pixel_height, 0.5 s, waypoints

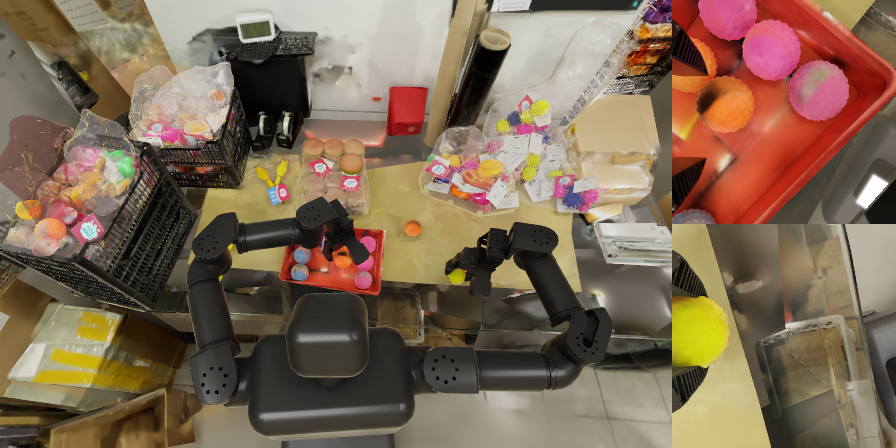R 378 1103 429, -16 99 5, -94 -17 29, 47. L 0 1101 506, 0 100 -1, -84 0 -55, 66. Camera 1198, -1 87 49, 100 1 0

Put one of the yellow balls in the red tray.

R417269123500493501457 L300254122501500500516
